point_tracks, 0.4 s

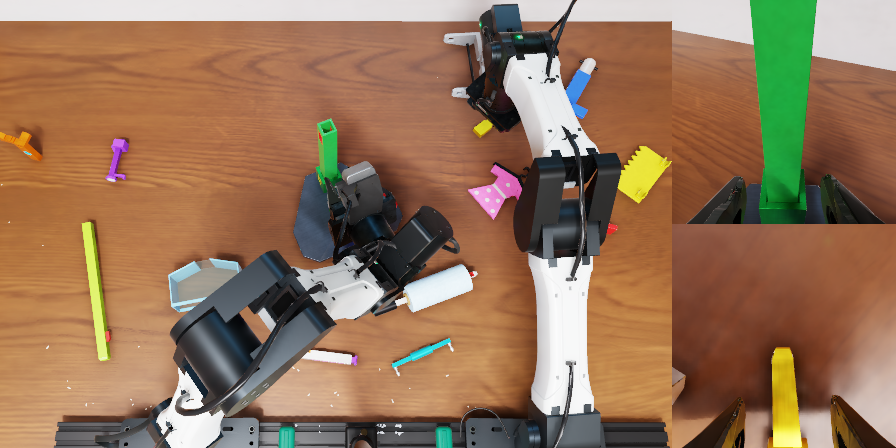R 288 -194 1013, 19 16 97, 64 73 -24, 38. L 8 -68 870, -41 -76 51, 91 -40 13, 35. Camera 909, 0 -33 -94
0: (502.5, 89.7, 0.897)
1: (484.4, 104.9, 1.020)
2: (507.3, 127.2, 1.006)
10: (375.9, 239.8, 0.810)
11: (357.3, 172.9, 0.874)
12: (325.3, 186.6, 0.867)

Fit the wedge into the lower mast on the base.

0: (502.6, 89.5, 0.896)
1: (491.9, 111.5, 1.015)
2: (499.6, 119.2, 1.010)
10: (375.8, 239.7, 0.810)
11: (357.1, 172.9, 0.874)
12: (325.3, 186.5, 0.867)
